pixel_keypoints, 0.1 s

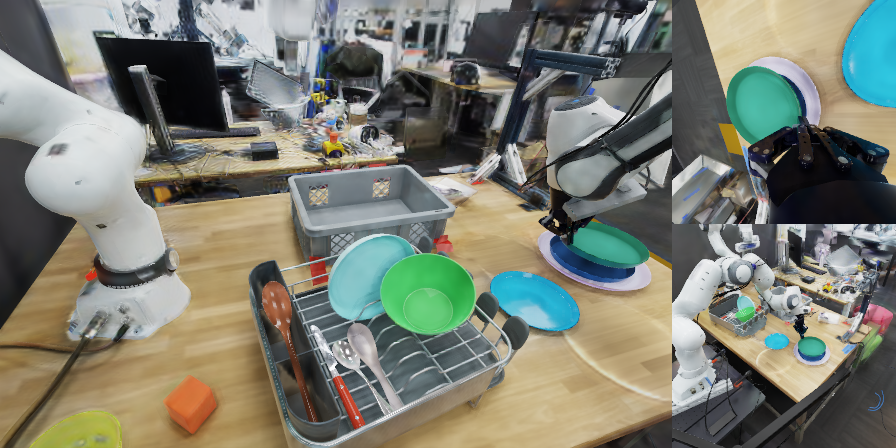R 564 36 792, 34 77 54, -93 34 11, 2. Camera 545, 2 -83 -56

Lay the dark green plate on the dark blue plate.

R730463508732520509725524508
